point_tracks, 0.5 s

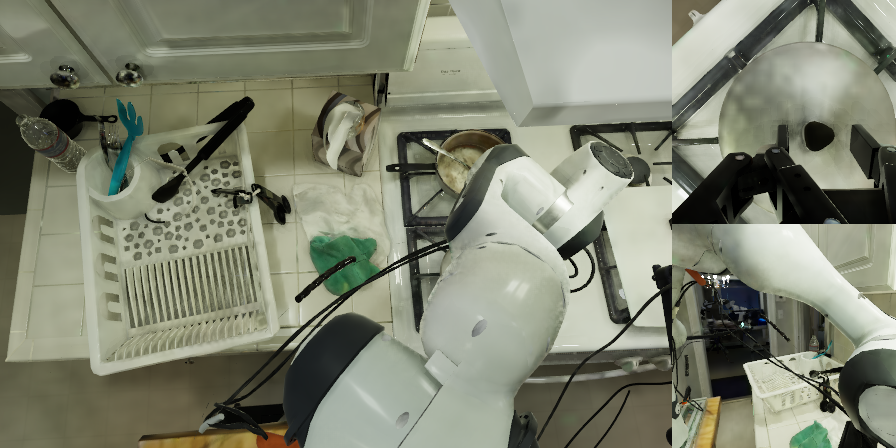R 289 85 909, -23 51 83, -75 -63 17, 50. Camera 975, 0 -28 -96
0: (519.3, 238.1, 0.809)
1: (499.5, 279.7, 0.902)
2: (470.2, 256.2, 0.915)

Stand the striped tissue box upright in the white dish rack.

0: (520.5, 220.8, 0.764)
1: (502.2, 263.0, 0.862)
2: (471.0, 239.5, 0.874)
